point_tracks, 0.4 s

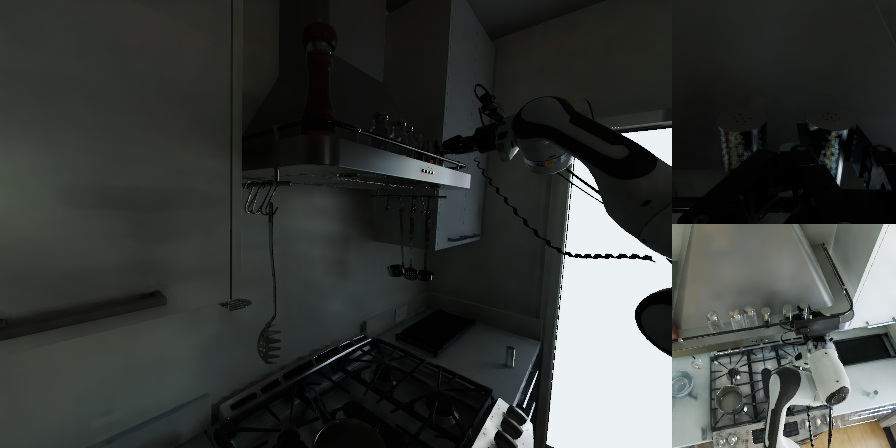R 323 -229 842, -71 6 70, 70 -3 72, 32. Camera 691, 3 -100 -8
0: (480.7, 140.5, 0.758)
1: (435.4, 149.8, 0.824)
2: (442.4, 152.5, 0.861)

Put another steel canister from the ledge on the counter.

0: (483.2, 128.3, 0.753)
1: (439.6, 136.0, 0.829)
2: (442.3, 137.3, 0.844)
